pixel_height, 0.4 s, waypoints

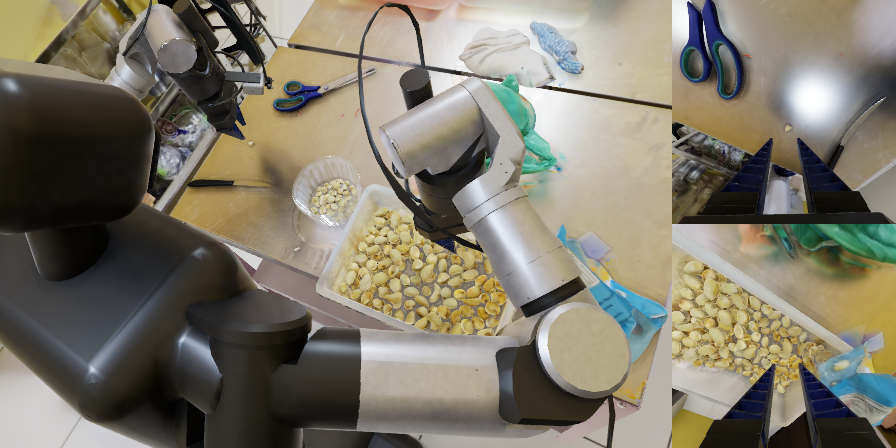R -5 721 323, 0 100 0, 99 0 12, 35. L -449 764 687, 6 100 3, 4 3 -100, 38. Camera 814, -26 85 46, 96 29 0

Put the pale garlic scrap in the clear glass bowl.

R466244094500501499499 L243132045497506508496
